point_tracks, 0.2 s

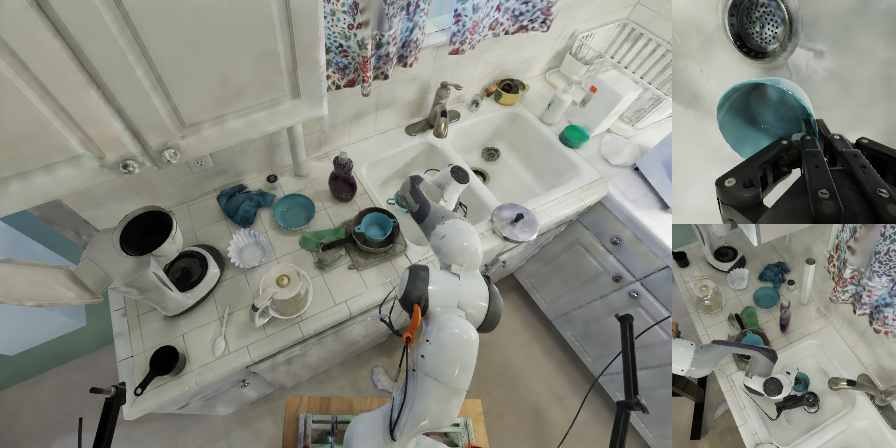R 289 -55 1316, -24 27 93, 17 96 -23, 4. Camera 1205, -1 -51 -86
0: (424.2, 199.8, 1.204)
1: (408.8, 207.1, 1.319)
2: (410.1, 212.9, 1.313)

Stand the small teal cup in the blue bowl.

0: (424.1, 199.4, 1.205)
1: (408.8, 207.0, 1.320)
2: (409.9, 211.9, 1.315)
